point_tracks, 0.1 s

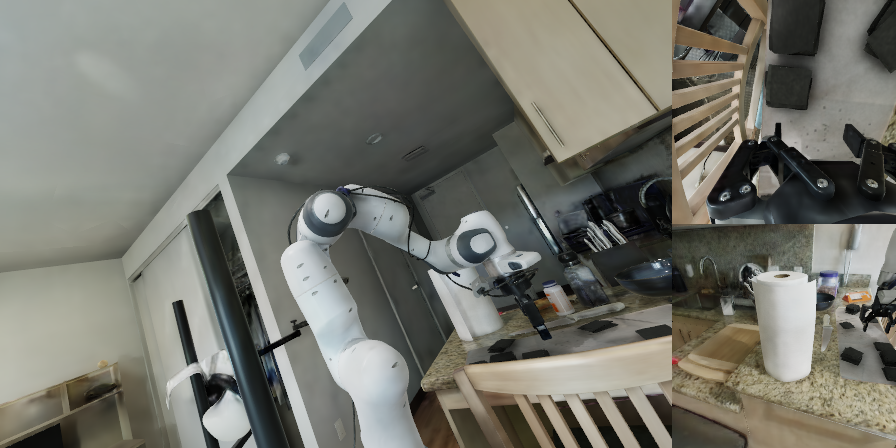R 532 279 707, 40 89 -21, 43 2 90, 75. Camera 346, -38 -90 22
0: (516.9, 288.4, 0.733)
1: (547.1, 338.6, 0.665)
2: (537.8, 326.3, 0.750)

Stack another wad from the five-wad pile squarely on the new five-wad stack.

0: (533.7, 281.5, 0.739)
1: (564.6, 330.7, 0.670)
2: (552.2, 320.5, 0.756)
